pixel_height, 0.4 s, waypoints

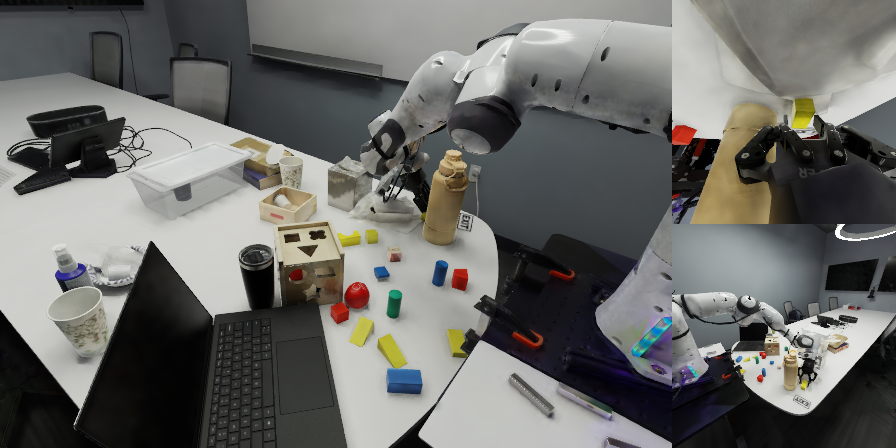R 316 579 988, 56 81 -17, 28 0 96, 50. Camera 609, 1 54 84, 100 -2 0

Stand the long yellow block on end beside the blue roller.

R430213025501504503501
